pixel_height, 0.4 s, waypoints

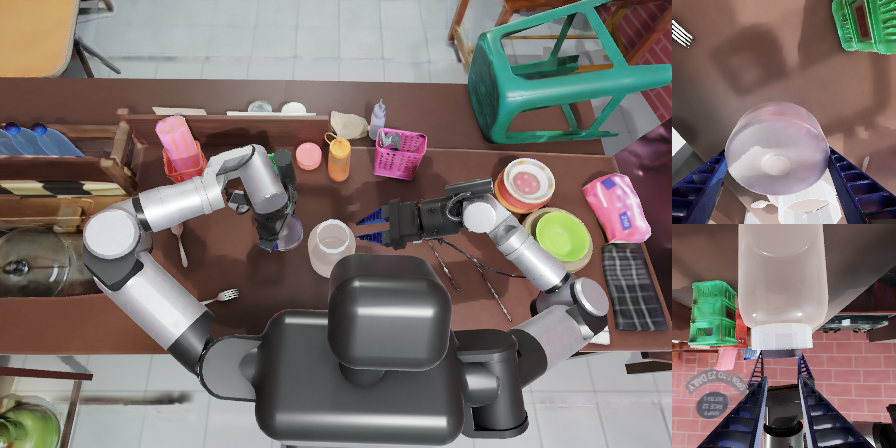R 65 918 343, -87 50 2, -2 -1 -100, 33. L -127 947 353, 0 100 1, 37 -1 93, 89. Camera 1144, 1 93 37, 100 -1 0

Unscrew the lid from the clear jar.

R360231226500500500499 L273246073499466499483
